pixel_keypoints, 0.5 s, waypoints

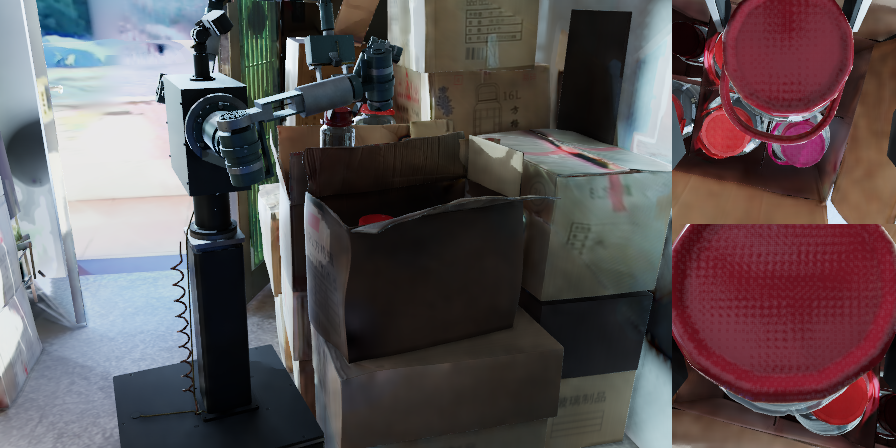R 21 -346 1919, -28 51 81, 90 -16 41, 79. L -7 -437 1953, 10 99 13, -90 14 -41, 80. Camera 1468, 0 -94 -34

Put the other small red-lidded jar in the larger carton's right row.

R518295500495336502517333498 L493270509482328509511325510
